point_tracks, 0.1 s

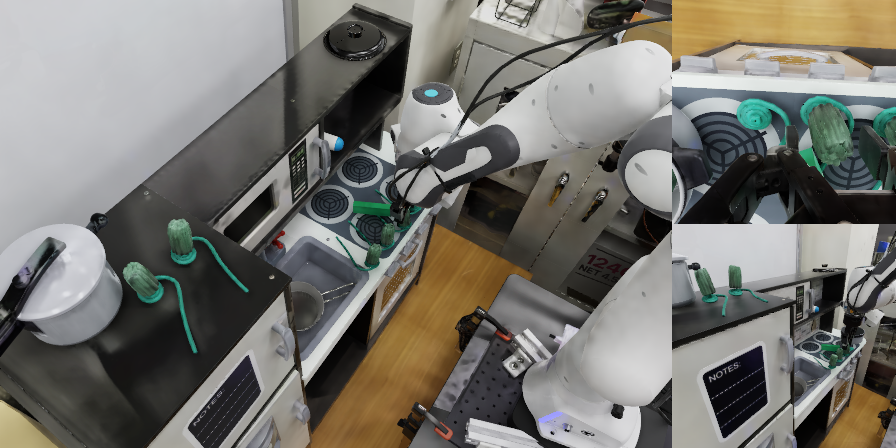R 154 -29 1142, -2 56 83, -53 70 -48, 49. Camera 964, 0 -59 -81
0: (412.5, 177.3, 1.042)
1: (411.8, 200.9, 1.159)
2: (397.5, 221.9, 1.125)

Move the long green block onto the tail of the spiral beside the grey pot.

0: (413.9, 170.2, 1.025)
1: (413.0, 194.9, 1.141)
2: (398.5, 216.0, 1.108)
